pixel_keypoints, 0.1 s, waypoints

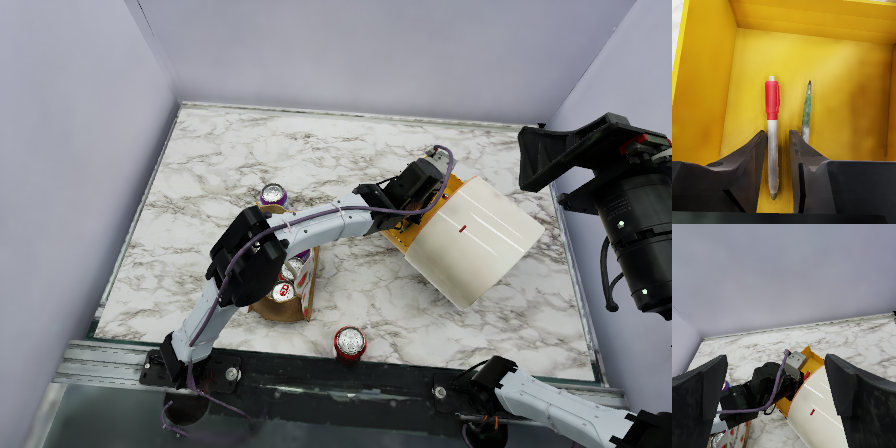R 259 -93 413, -2 -89 46, 96 12 27, 90. L 192 -50 870, 52 -25 81, 75 58 -30, 22. Camera 855, 2 -48 -88

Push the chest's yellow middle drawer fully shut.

R769520500690362499767388499 L560471432590462436575446438
